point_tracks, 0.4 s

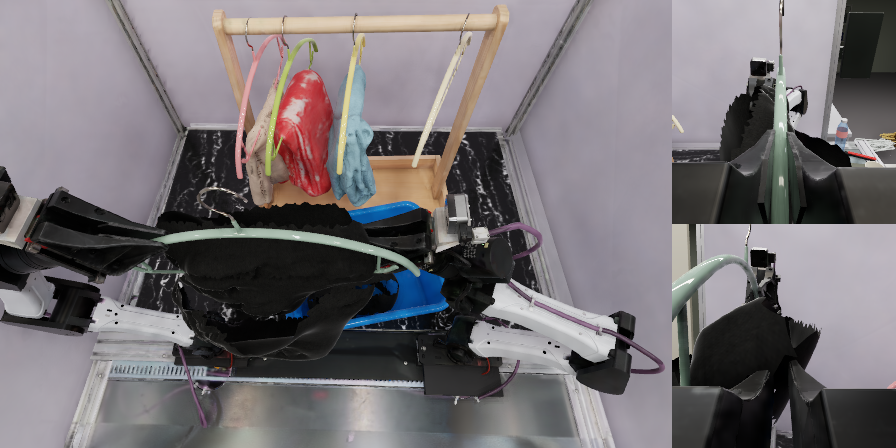R 18 14 516, -78 -31 -55, 4 -89 45, 10. L -216 17 433, 91 -19 -37, -3 86 -51, 11. Camera 972, -1 -50 -87
0: (406.3, 256.6, 0.581)
1: (348.5, 243.6, 0.509)
2: (349.1, 224.3, 0.523)
10: (85.5, 254.5, 0.477)
11: (148.9, 250.5, 0.425)
12: (156.3, 227.2, 0.441)

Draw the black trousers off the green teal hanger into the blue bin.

0: (404.0, 249.5, 0.586)
1: (343.3, 229.2, 0.524)
2: (344.4, 217.2, 0.534)
10: (87.6, 259.2, 0.483)
11: (148.5, 255.2, 0.430)
12: (154.2, 240.2, 0.440)
